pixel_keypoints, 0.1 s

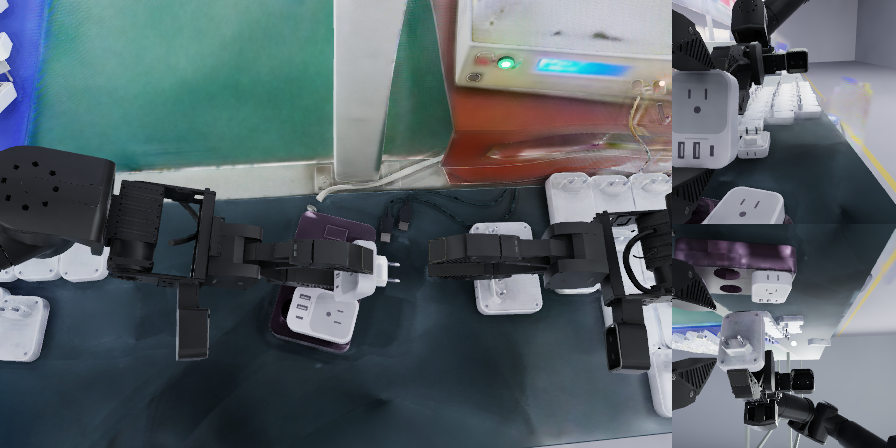R 116 40 629, -99 3 16, -16 -35 -92, 45. L 27 53 633, 95 12 30, -32 27 91, 82. Camera 757, 0 -32 -95

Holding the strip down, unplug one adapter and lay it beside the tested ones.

R705554492594570486597545476 L420561514518577467531560525
